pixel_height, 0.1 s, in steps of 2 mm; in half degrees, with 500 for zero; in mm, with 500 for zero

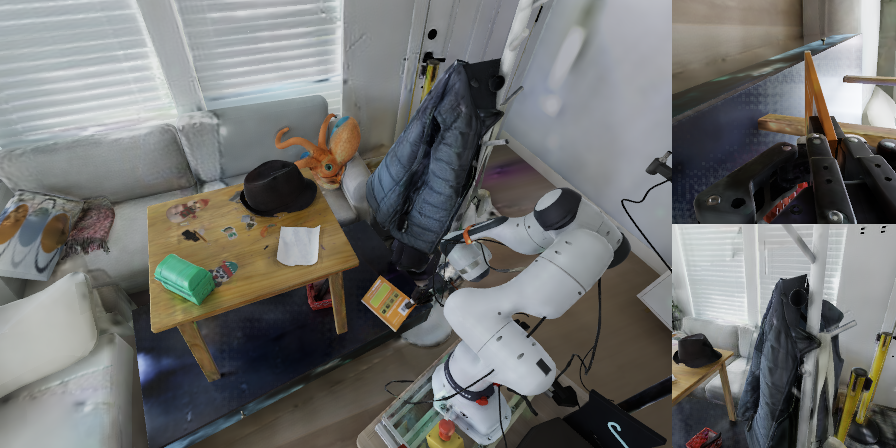R 276 1161 637, -76 54 -37, -53 -84 -15, 7. Camera 1400, 0 74 67, 100 0 0

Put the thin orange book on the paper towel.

R418299161496491493493
